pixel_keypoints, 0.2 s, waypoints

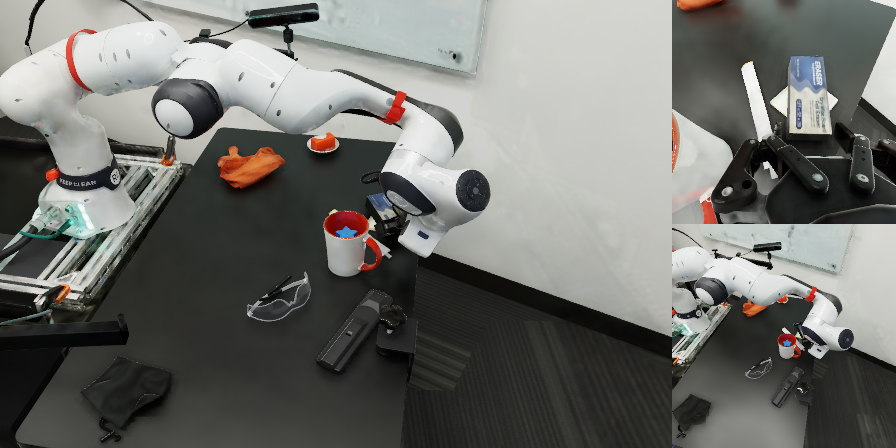R 134 7 1248, -26 17 95, 93 -23 29, 72. Camera 819, 0 -78 -63

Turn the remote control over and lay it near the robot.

R582444437543475445582468440
